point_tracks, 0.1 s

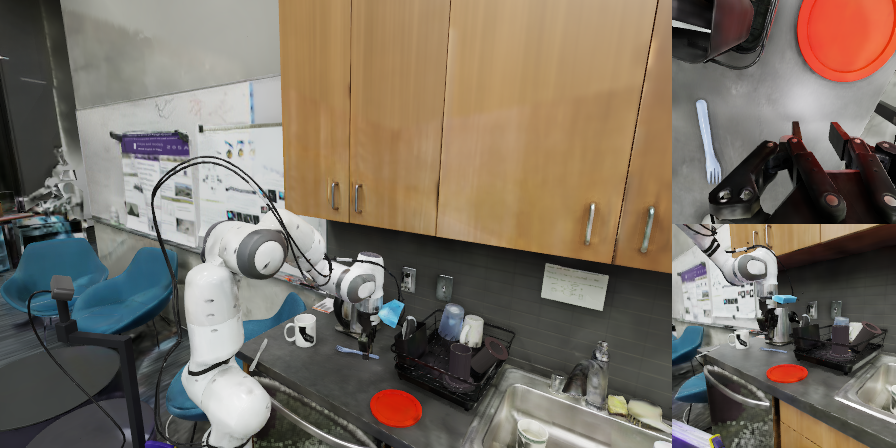R 104 426 1169, 0 97 23, -36 22 -91, 36. Camera 794, 0 -98 -22
0: (368.3, 320.2, 1.141)
1: (370.0, 348.7, 1.194)
2: (365.2, 358.1, 1.143)

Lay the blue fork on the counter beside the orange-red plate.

0: (361.4, 301.2, 1.216)
1: (363.3, 329.5, 1.266)
2: (358.4, 337.0, 1.216)
